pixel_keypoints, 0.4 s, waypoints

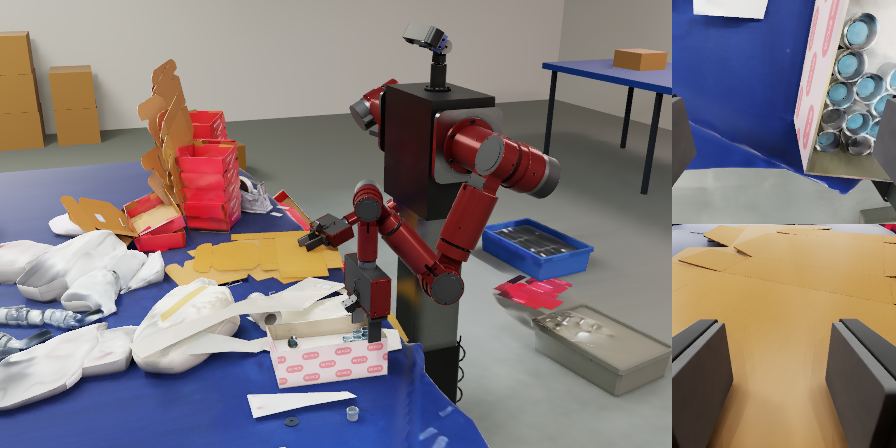R -100 67 2312, -82 44 -37, -52 -29 80, 39. L 65 224 1520, 0 93 36, -36 -34 87, 78. Camera 877, 0 -94 -34

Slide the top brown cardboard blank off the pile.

R502503499477530498468523502
